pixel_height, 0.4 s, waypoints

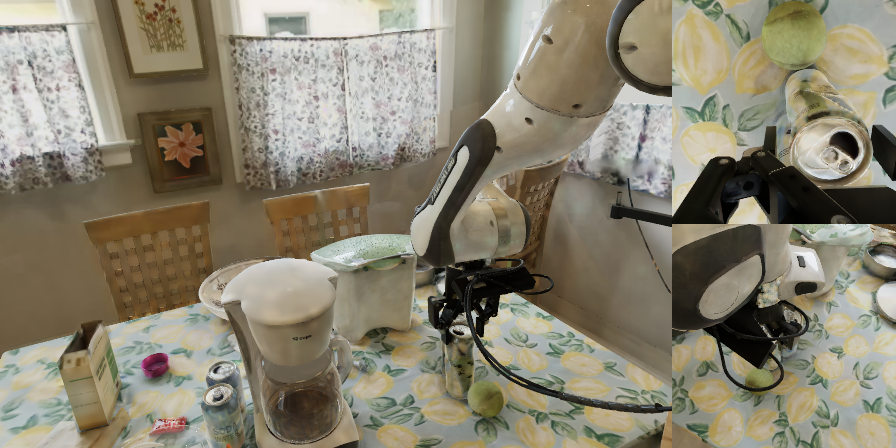R 220 541 725, 0 100 0, -97 0 -24, 71. Camera 679, -2 36 93, 100 6 0

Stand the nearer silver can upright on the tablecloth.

R462336139500501500484
